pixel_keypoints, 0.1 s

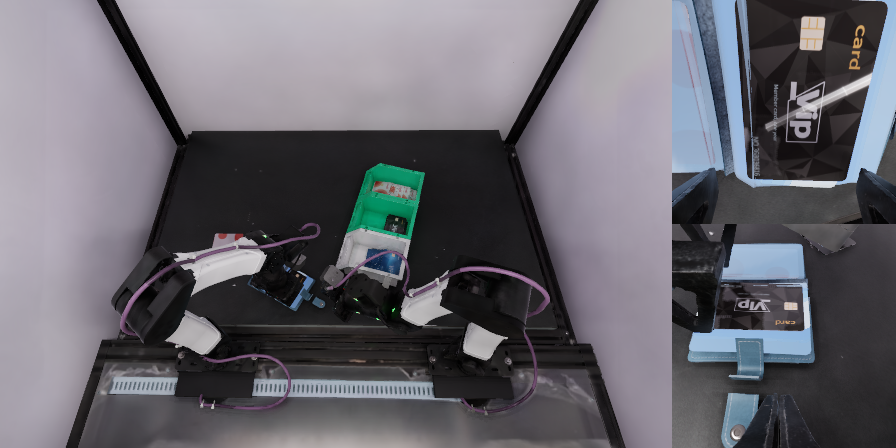R -26 175 960, -73 -8 68, 50 -75 44, 0. L -148 182 978, 1 52 85, 87 41 -26, 70. Camera 965, -2 -51 -86

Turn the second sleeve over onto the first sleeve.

R526616500488605500492596500 L439575512459613511433591510
